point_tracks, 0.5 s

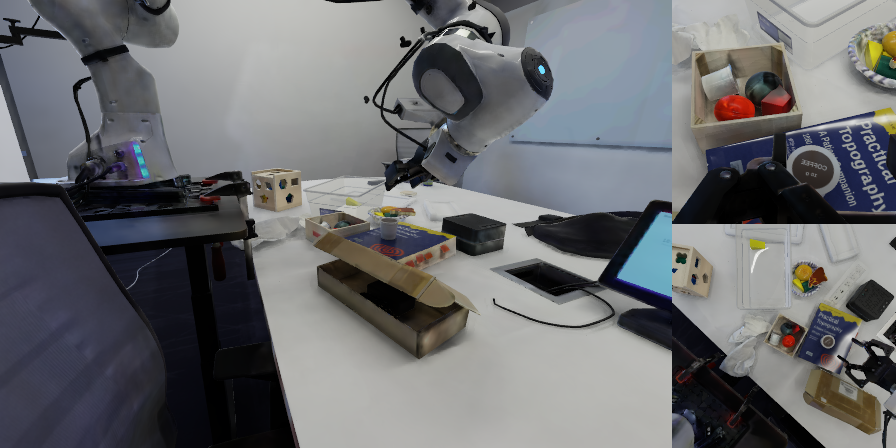R 148 -91 694, -32 30 90, 92 -13 37, 63. Camera 315, 0 -95 -31
0: (432.8, 158.4, 0.586)
1: (385.2, 185.8, 0.678)
2: (415.8, 183.0, 0.709)

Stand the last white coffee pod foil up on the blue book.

0: (429.8, 155.0, 0.585)
1: (382.5, 182.3, 0.678)
2: (413.6, 180.1, 0.708)
